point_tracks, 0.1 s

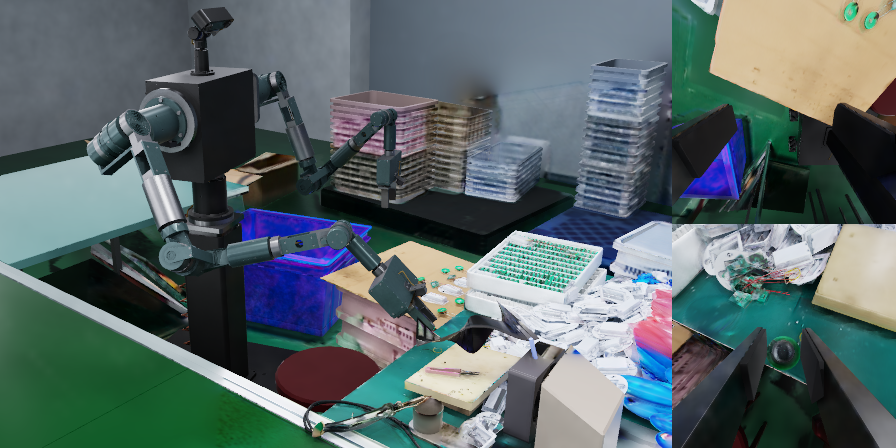R 208 219 1580, 69 72 7, -26 33 -91, 27. L 176 -80 2348, 1 95 32, -33 31 -89, 80. Camera 801, 0 -94 -34
0: (392.1, 283.2, 1.572)
1: (429.9, 316.7, 1.602)
2: (426.9, 326.4, 1.559)
10: (389.3, 165.0, 2.309)
11: (384.7, 204.2, 2.304)
12: (392.6, 195.9, 2.393)

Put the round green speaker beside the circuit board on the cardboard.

0: (390.4, 277.0, 1.572)
1: (428.1, 311.6, 1.597)
2: (425.4, 319.5, 1.561)
10: (389.3, 165.0, 2.310)
11: (384.7, 204.2, 2.304)
12: (392.6, 195.9, 2.393)
